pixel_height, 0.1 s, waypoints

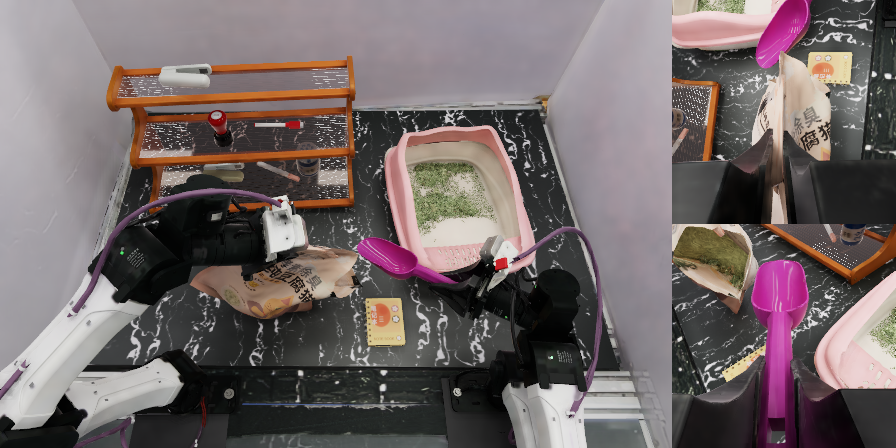R 180 758 329, -83 12 54, 55 10 83, 21. L -74 638 329, 82 51 27, 15 25 -96, 6. Camera 934, -1 86 51, 100 1 0

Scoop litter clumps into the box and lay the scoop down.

R437274178505503505479 L293251296499501499494
